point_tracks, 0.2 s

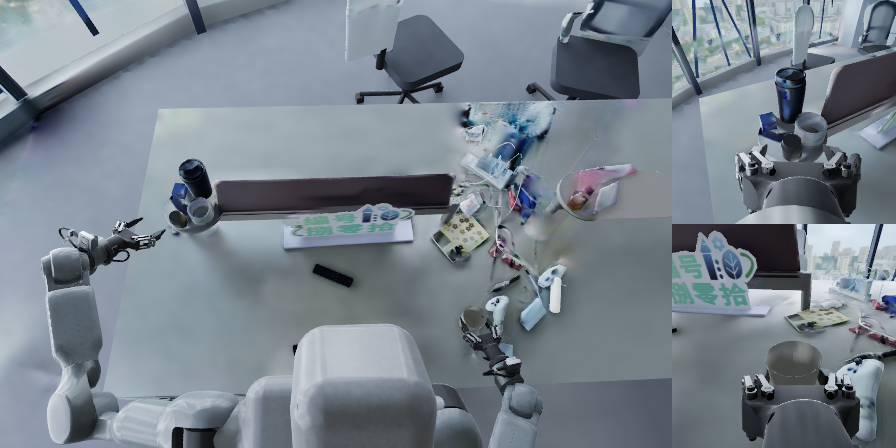R 454 315 1335, -21 -58 79, 97 -20 11, 70. L -565 2 1228, 36 -40 84, 89 41 -19, 88. Camera 1394, 1 -44 -90
0: (489.7, 347.2, 1.241)
1: (458.8, 320.8, 1.330)
2: (483.8, 314.8, 1.340)
10: (121.1, 241.6, 1.127)
11: (167.1, 231.8, 1.217)
12: (139.0, 217.4, 1.238)

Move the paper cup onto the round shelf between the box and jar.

0: (493.0, 346.0, 1.218)
1: (463.2, 318.7, 1.308)
2: (484.9, 313.4, 1.316)
10: (121.1, 241.6, 1.127)
11: (167.3, 231.8, 1.217)
12: (138.8, 217.3, 1.238)
